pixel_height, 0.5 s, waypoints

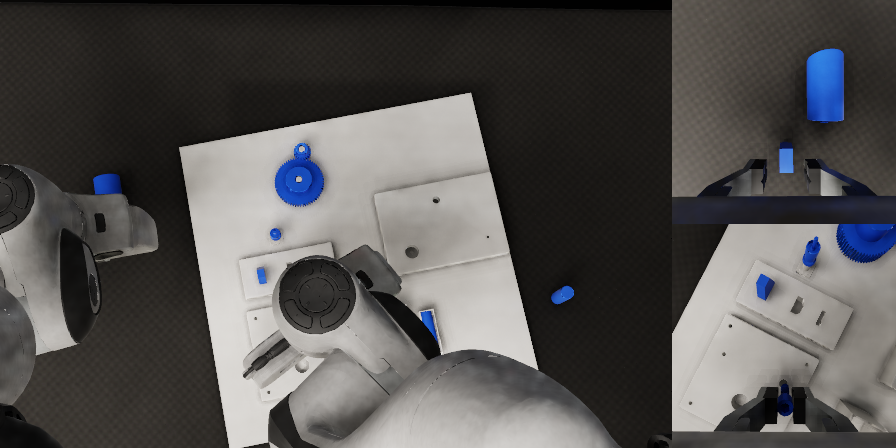R -15 1079 111, 1 100 0, 79 -1 61, 11. L -308 1086 197, 0 100 -1, 98 0 18, 33. Camera 1121, 0 98 21, 100 0 0

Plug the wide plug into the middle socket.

R321327038500500500489 L085253022501500500501
